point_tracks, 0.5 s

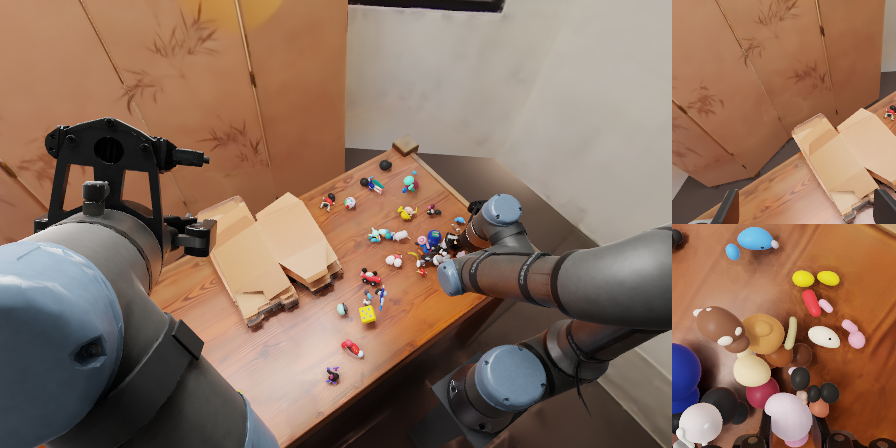R 362 89 1157, -1 39 92, 93 35 -14, 30. L -213 -5 450, -27 -18 95, 96 7 29, 87. Camera 1033, 0 -56 -83
0: (474.5, 240.1, 1.047)
1: (452.5, 251.8, 1.161)
2: (469.0, 257.9, 1.154)
10: (121.6, 243.6, 0.336)
11: (197.2, 222.7, 0.465)
12: (92.9, 215.9, 0.434)

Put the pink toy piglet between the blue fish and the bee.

0: (482.9, 224.1, 0.986)
1: (464.0, 240.0, 1.098)
2: (471.0, 242.6, 1.095)
10: (121.5, 243.6, 0.336)
11: (197.1, 222.7, 0.465)
12: (92.9, 215.9, 0.434)
